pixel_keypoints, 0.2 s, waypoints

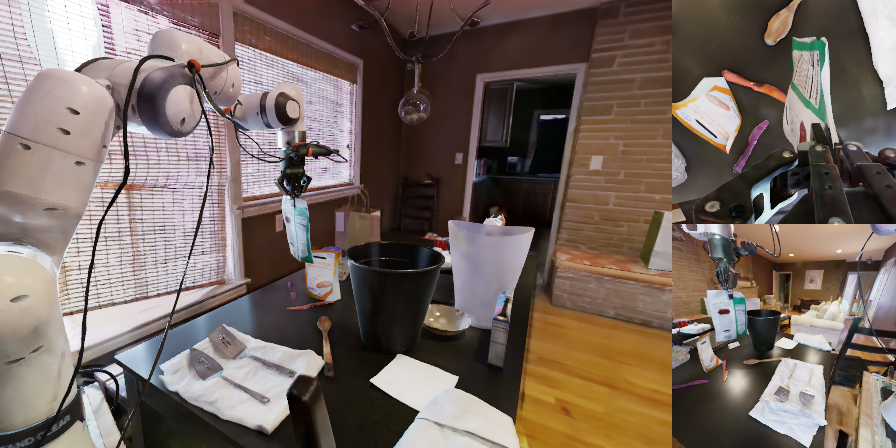R -129 -61 1021, 3 98 22, -74 17 -65, 7. Camera 556, 1 -98 -21

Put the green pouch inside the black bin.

R473389478475450473470450483
